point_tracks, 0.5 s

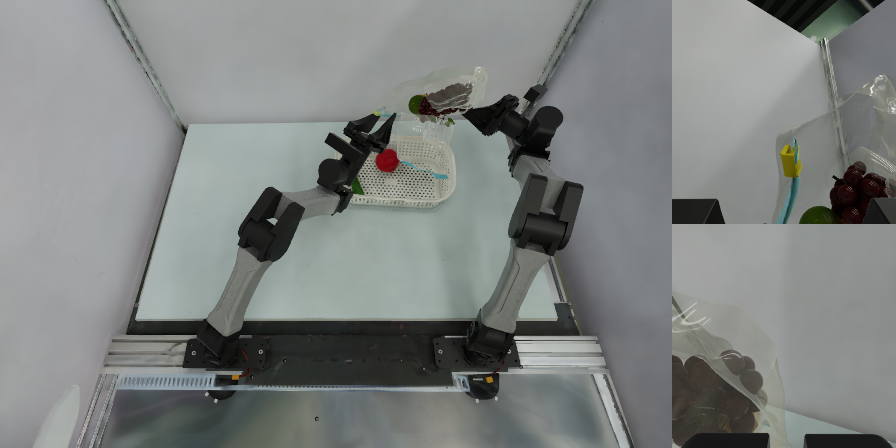R 345 -290 978, -71 -65 28, 61 -36 71, 0. L 127 -271 908, 49 -81 -33, 76 58 -29, 28. Camera 955, -3 -50 -87
0: (504.1, 141.2, 0.945)
1: (464.9, 115.3, 0.971)
2: (467.6, 114.2, 0.986)
10: (362.3, 156.1, 0.947)
11: (395.4, 118.7, 0.901)
12: (379.8, 109.1, 0.915)

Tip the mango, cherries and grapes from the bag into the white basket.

0: (511.1, 132.4, 0.916)
1: (475.2, 101.8, 0.949)
2: (479.1, 101.1, 0.962)
10: (363.8, 171.6, 1.008)
11: (393.3, 136.6, 0.978)
12: (387.8, 132.8, 0.986)
